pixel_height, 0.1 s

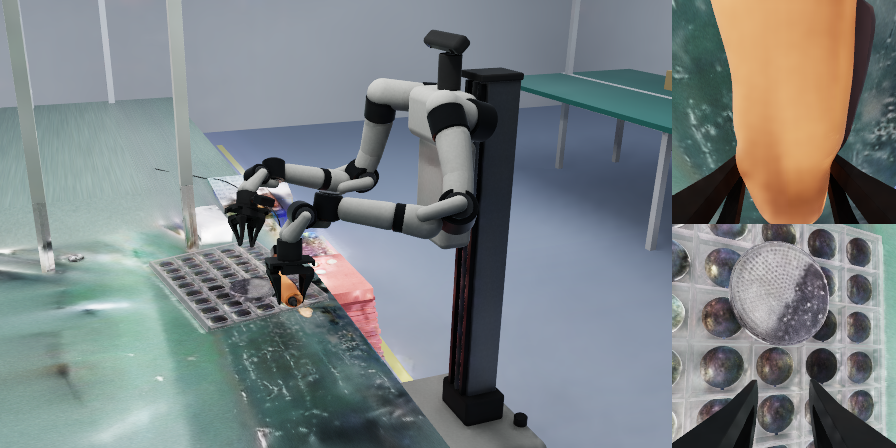R -234 710 1808, 2 81 -58, -80 -34 -50, 32. L -101 724 1500, 0 98 -18, 96 5 29, 48. Camera 826, 0 34 94, 100 0 0

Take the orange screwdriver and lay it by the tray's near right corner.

R252236127498504488511 L289288113499498502457
